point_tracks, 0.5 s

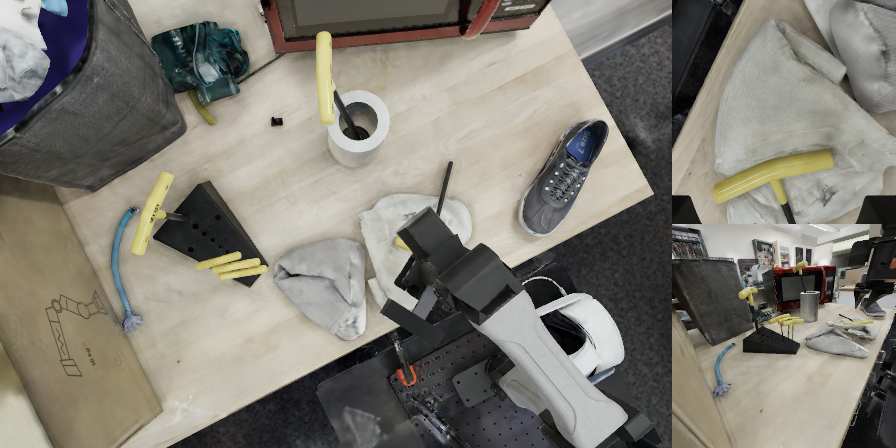R 168 40 791, -8 7 99, -84 -54 -3, 35. Camera 896, 0 -4 -100
0: (460.7, 246.3, 0.671)
1: (449.5, 256.3, 0.792)
2: (422.5, 239.0, 0.790)

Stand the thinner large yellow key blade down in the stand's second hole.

0: (469.3, 245.2, 0.664)
1: (459.6, 246.9, 0.786)
2: (431.0, 232.2, 0.782)
